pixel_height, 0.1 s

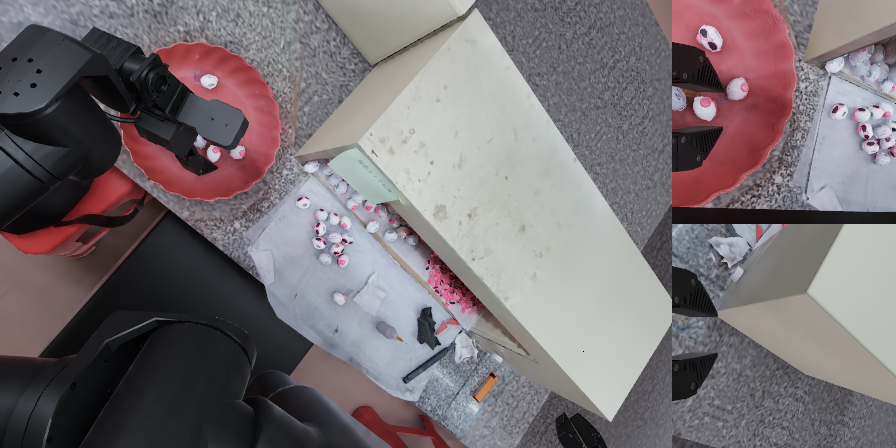R 767 582 -499, 16 82 55, 98 -5 -21, 35. L 76 728 48, 44 87 -24, -48 0 -88, 34. Camera 767, 37 92 -10, 93 -38 0

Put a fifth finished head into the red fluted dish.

R570421186500500500499 L213151052500500500501
